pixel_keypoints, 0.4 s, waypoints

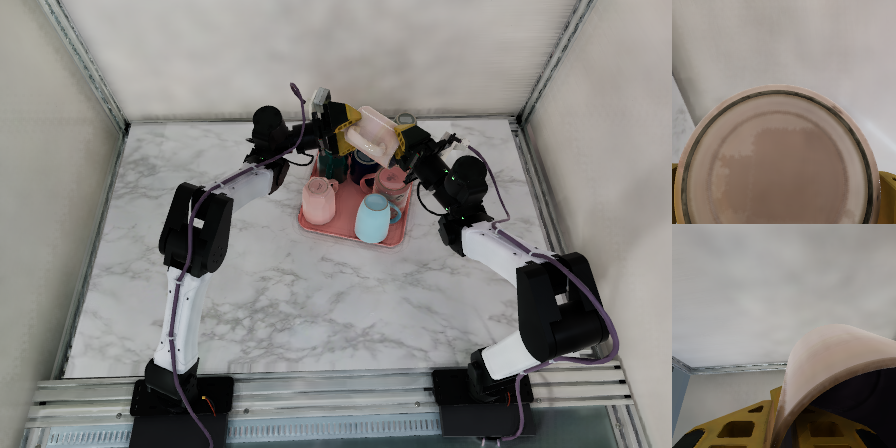R 122 -183 872, -57 -77 29, -20 48 86, 8. L 47 -201 920, 99 -16 -4, -9 -29 -95, 85. Camera 967, 1 -50 -87

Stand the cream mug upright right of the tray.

R602421478566345471563355465 L467382523522349526522391529
